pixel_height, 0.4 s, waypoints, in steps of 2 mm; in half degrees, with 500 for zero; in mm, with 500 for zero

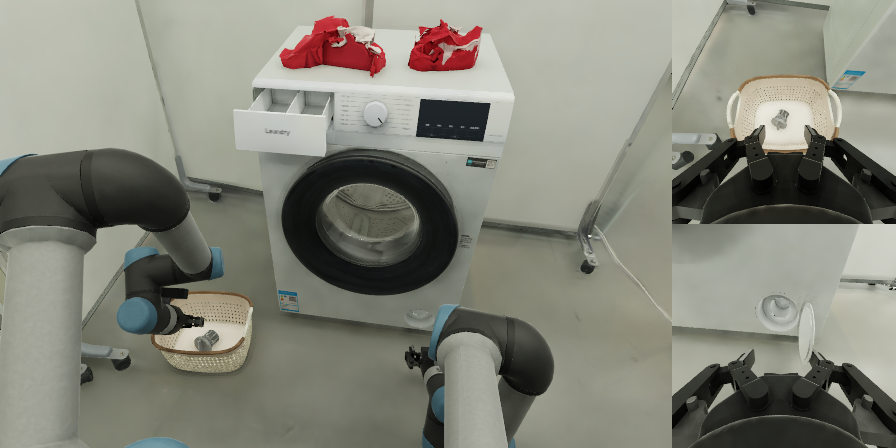R 284 1130 750, 3 46 89, 100 0 -3, 85. L -422 960 725, 4 82 57, 100 0 -7, 60. Camera 1218, 0 64 77, 100 0 0

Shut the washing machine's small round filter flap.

R416345045500500500501 L187322129500500500501
